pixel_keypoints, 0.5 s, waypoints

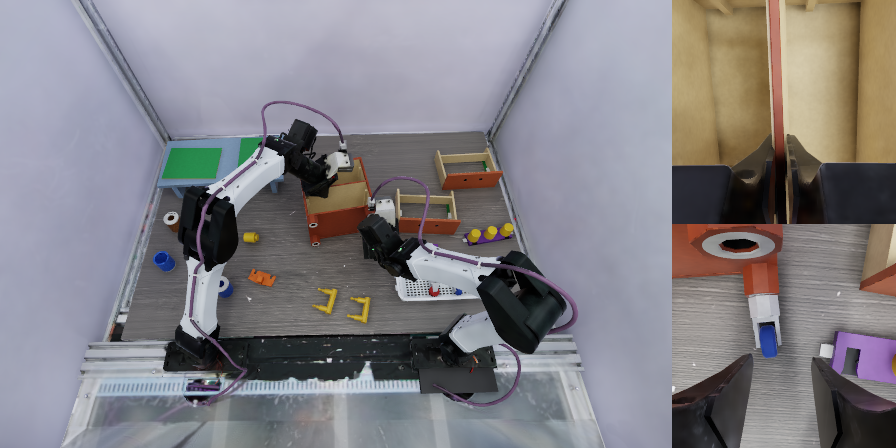R 117 53 973, -4 -29 96, 99 -12 0, 40. L -28 -90 1001, 63 29 72, 15 87 -47, 8. Camera 929, -1 -51 -86

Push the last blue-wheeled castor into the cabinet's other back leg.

R639606409606581421626576424 L460429501490458505489450500
